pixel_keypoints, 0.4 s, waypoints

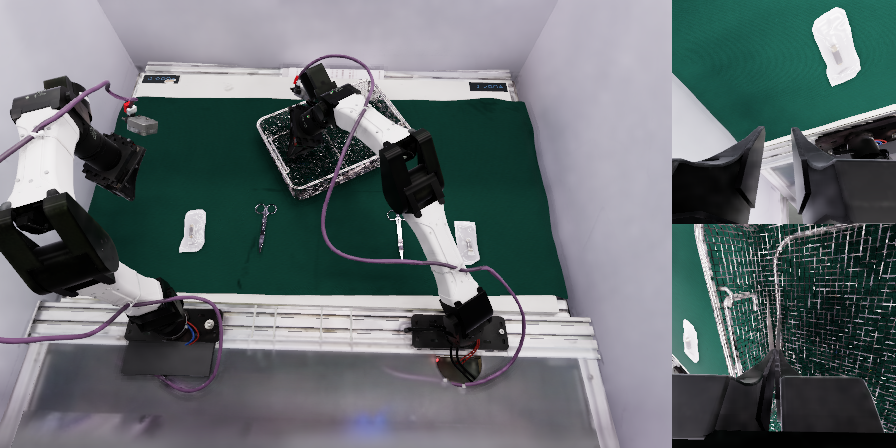R -117 -185 1013, -63 20 75, 76 -4 64, 0. L -442 -68 828, 8 29 95, 91 37 -19, 28. Camera 869, 0 -45 -89

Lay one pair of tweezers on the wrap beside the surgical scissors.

R482367498451393498458394498 L251415500300459499280445501
